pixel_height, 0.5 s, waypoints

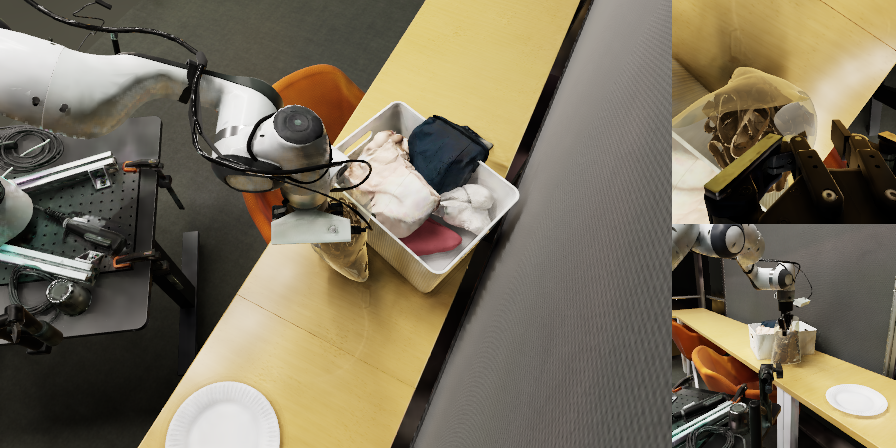R -51 867 419, 0 100 -1, -100 0 -5, 31. Camera 1059, 0 89 45, 100 0 0

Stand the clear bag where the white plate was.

R310231192500500500469
